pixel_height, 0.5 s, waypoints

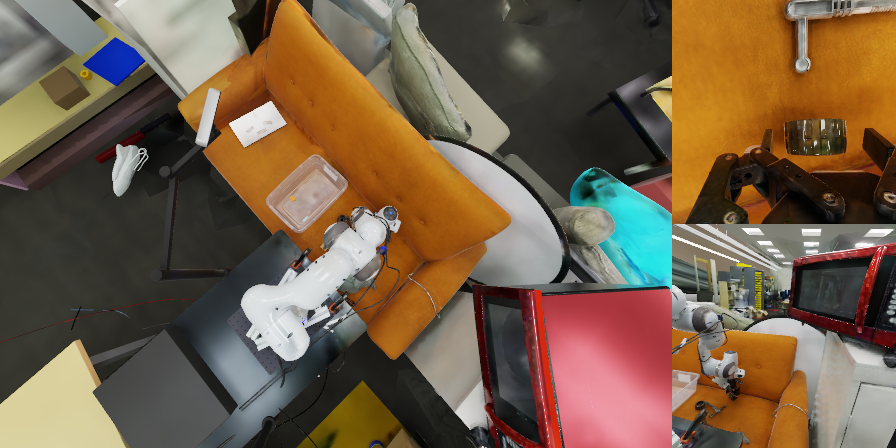R 229 1552 243, -4 100 -2, -37 0 93, 86. Camera 1575, 0 99 17, 100 0 0

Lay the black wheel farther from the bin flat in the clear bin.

R376227017500500500446
